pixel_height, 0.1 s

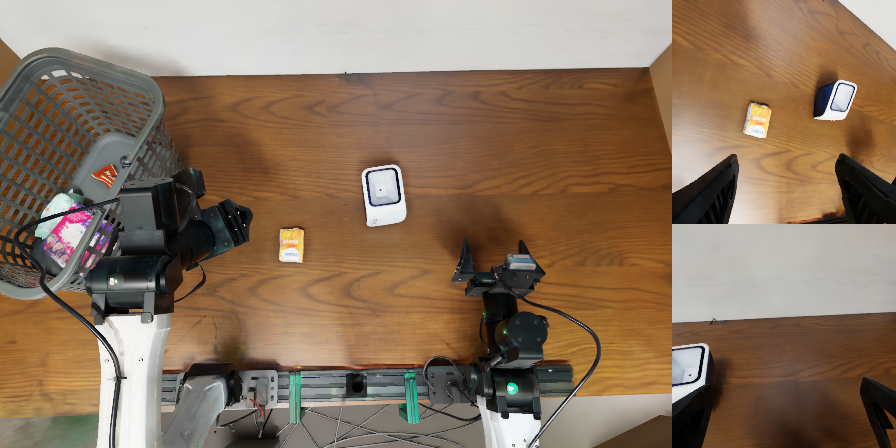R 285 760 210, 4 9 99, 100 -2 -4, 97. L -172 659 222, 31 78 54, 85 -48 21, 63. Camera 944, 0 95 32, 100 0 0

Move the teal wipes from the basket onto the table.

R493246184500500500500 L184209305498493518501
